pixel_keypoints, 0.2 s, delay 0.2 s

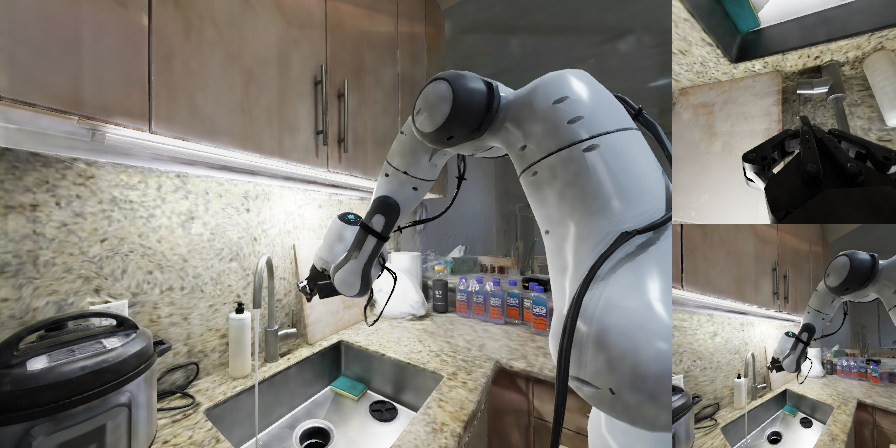R -87 240 851, -36 74 56, -83 2 -56, 0. Camera 427, -1 -100 1

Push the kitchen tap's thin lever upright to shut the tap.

R480584557471612561464614556
